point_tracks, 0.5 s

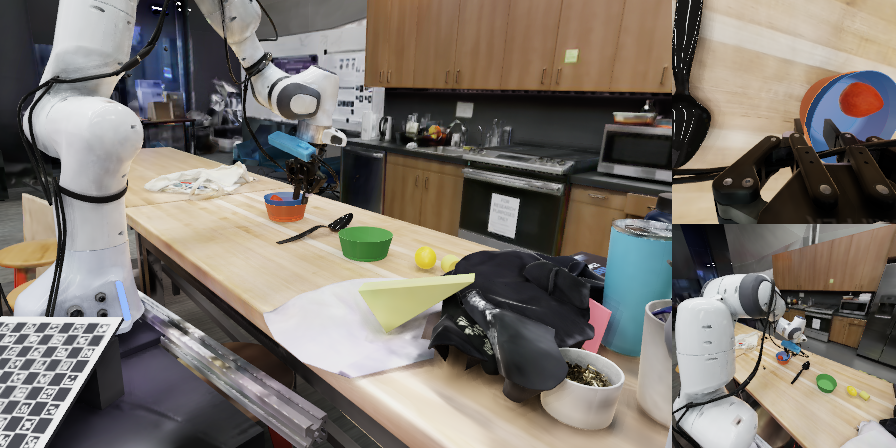R -97 -72 1279, -21 89 41, -75 -41 52, 29. Camera 344, 1 -96 -27
0: (308.7, 155.9, 1.231)
1: (306.9, 201.2, 1.267)
2: (294.3, 194.3, 1.292)

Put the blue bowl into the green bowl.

0: (308.8, 156.8, 1.231)
1: (307.0, 202.0, 1.267)
2: (294.4, 195.2, 1.292)
